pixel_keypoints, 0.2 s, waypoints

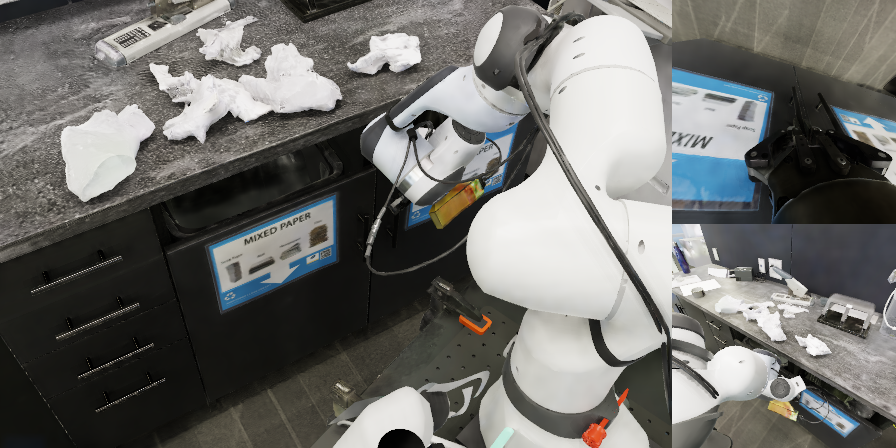R 134 -36 1498, -28 38 88, -71 54 -46, 14. Camera 812, 0 -66 -75

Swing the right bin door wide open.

R587445492568478490562485493
